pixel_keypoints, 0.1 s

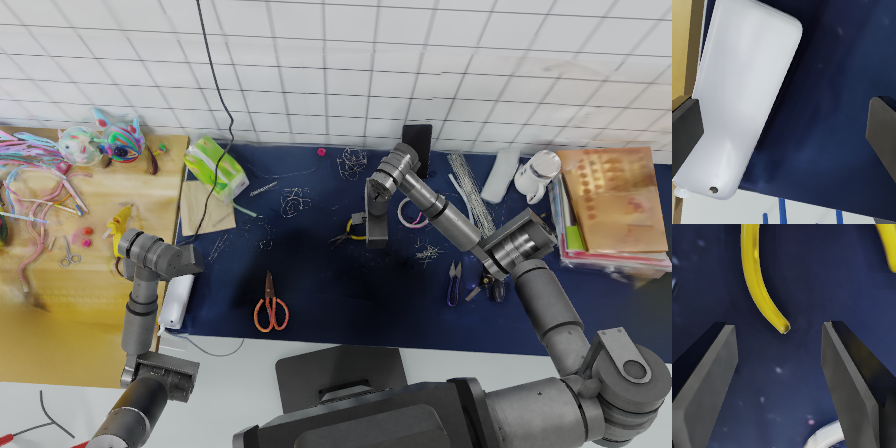R 94 10 1287, 0 30 95, -2 -95 30, 30. L -378 125 1203, 0 30 95, 98 -21 6, 61. Camera 1287, 0 -30 -95

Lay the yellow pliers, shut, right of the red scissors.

R534484498533521497531490499 L330560500361572500332582500
